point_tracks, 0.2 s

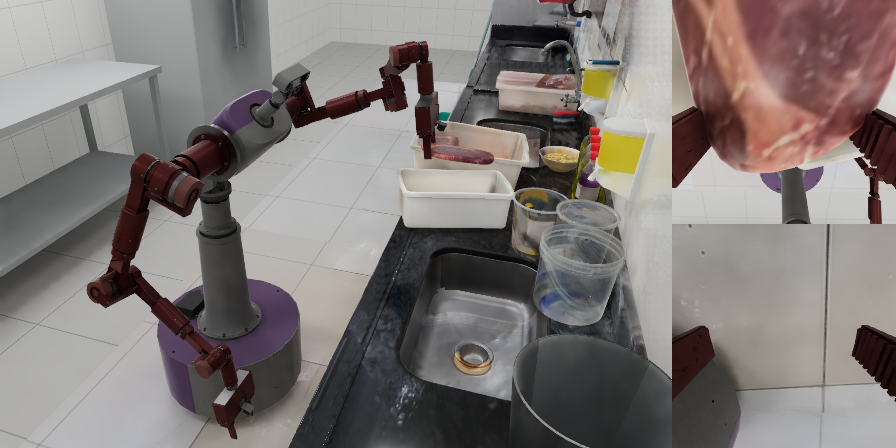R -305 645 1755, 11 89 45, -37 45 -81, 92. L 287 -227 1658, 14 88 45, -29 47 -83, 77. Base. Camera 827, 0 -87 -50
0: (234.5, 395.7, 1.701)
1: (250.3, 410.7, 1.800)
2: (232.6, 436.8, 1.709)
10: (427.4, 111.6, 1.604)
11: (427.5, 155.7, 1.618)
12: (432.2, 144.3, 1.699)
base: (0.000, 0.000, 0.000)

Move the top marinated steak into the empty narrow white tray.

10: (425.4, 117.4, 1.566)
11: (427.8, 159.9, 1.597)
12: (427.7, 152.6, 1.647)
base: (0.000, 0.000, -0.001)
